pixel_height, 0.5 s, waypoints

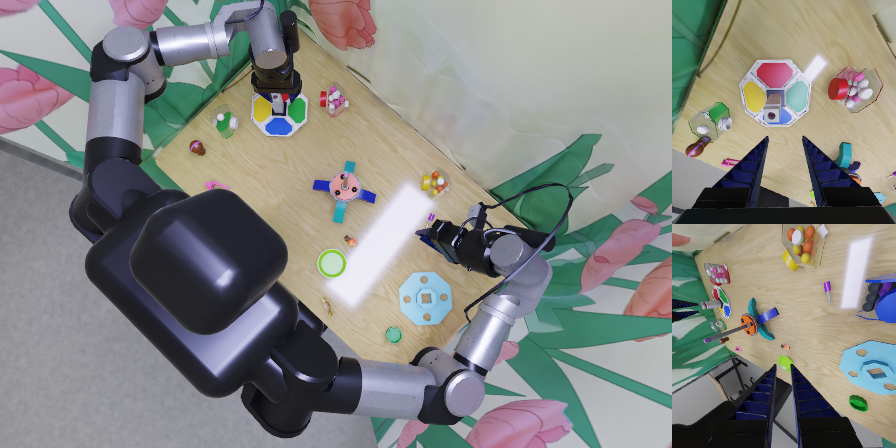R 211 1045 106, -47 82 33, 60 57 -56, 22. L -144 1104 477, 0 100 -3, 100 0 -3, 51. Camera 1235, 0 99 13, 100 0 0

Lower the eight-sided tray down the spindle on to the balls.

R421236190500500500499 L275094118503501500501
